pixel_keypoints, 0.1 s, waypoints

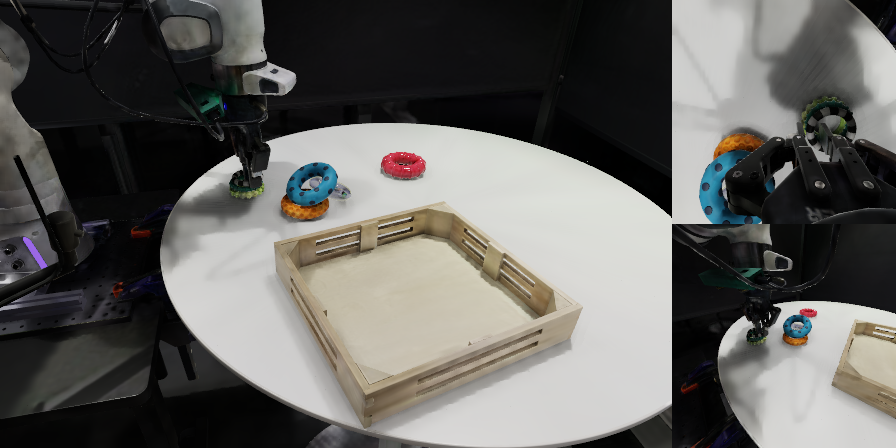R -158 -86 859, -1 84 54, -52 -47 71, 25. Camera 434, 1 -84 -54

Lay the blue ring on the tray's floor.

R410337496420436499412423494
